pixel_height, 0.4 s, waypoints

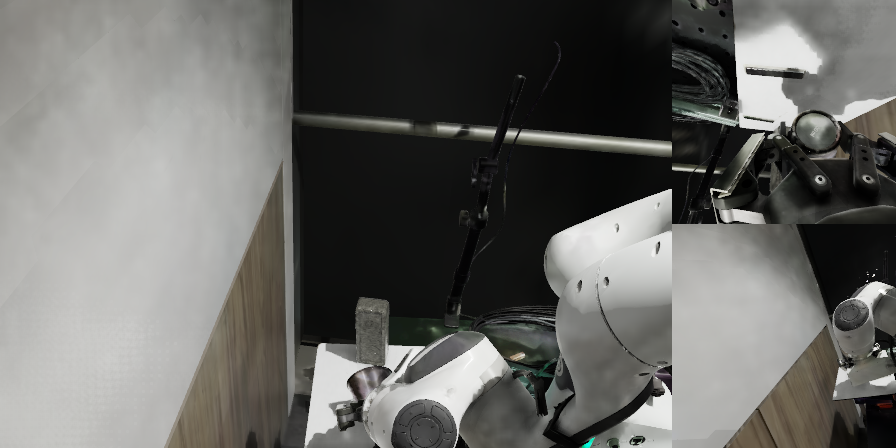R 61 876 733, -10 70 70, -98 6 -20, 62. Camera 976, 0 59 81, 100 0 0

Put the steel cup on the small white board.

R364417086499498503460
